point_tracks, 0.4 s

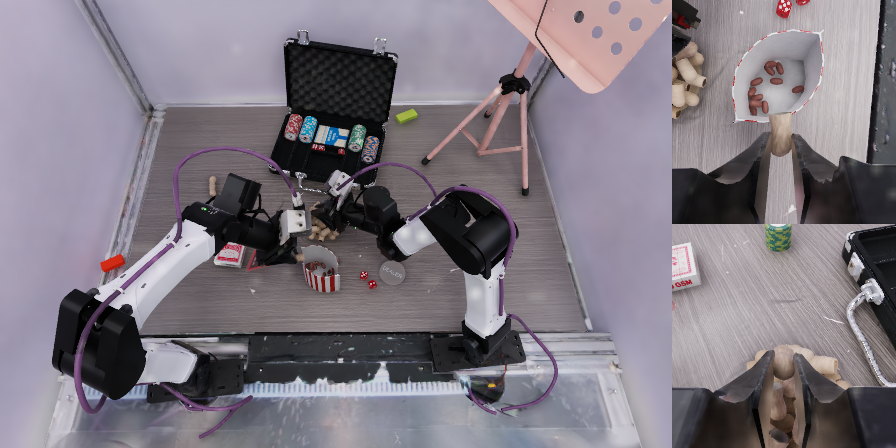R -47 -35 1015, -87 -31 38, 46 -78 42, 16. L -89 65 883, 76 27 60, 9 85 -51, 17. Camera 955, 0 -47 -88
0: (360.6, 224.7, 0.969)
1: (313.2, 215.4, 1.007)
2: (320.2, 204.1, 1.022)
10: (244.1, 240.6, 0.812)
11: (294.4, 262.6, 0.874)
12: (293.7, 247.0, 0.893)

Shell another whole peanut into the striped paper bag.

0: (361.2, 227.3, 0.975)
1: (314.2, 216.1, 1.011)
2: (320.6, 206.0, 1.025)
10: (242.5, 238.6, 0.789)
11: (291.0, 259.9, 0.863)
12: (289.5, 245.2, 0.879)
